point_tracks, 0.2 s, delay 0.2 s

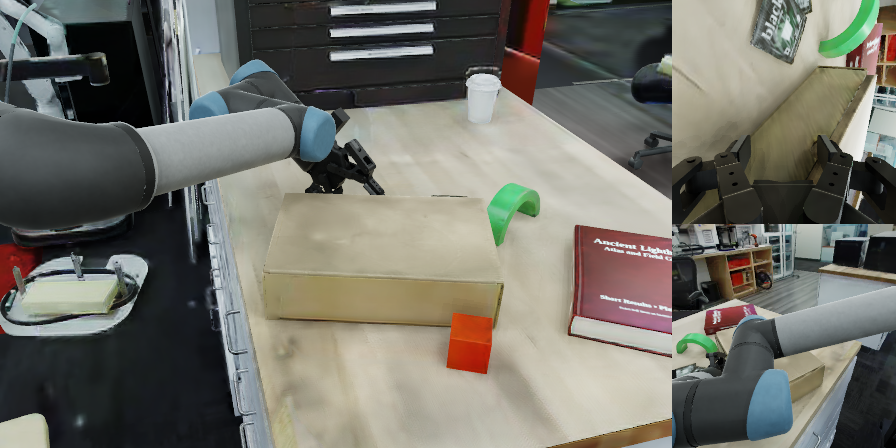R 48 -30 1024, 67 74 -7, 54 -54 -65, 60. Camera 574, 0 -85 -53
0: (316.6, 152.3, 1.032)
1: (351.5, 218.8, 1.049)
2: (378.8, 191.7, 0.998)

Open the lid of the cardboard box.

0: (316.9, 134.4, 1.005)
1: (352.8, 203.0, 1.022)
2: (380.9, 174.2, 0.970)
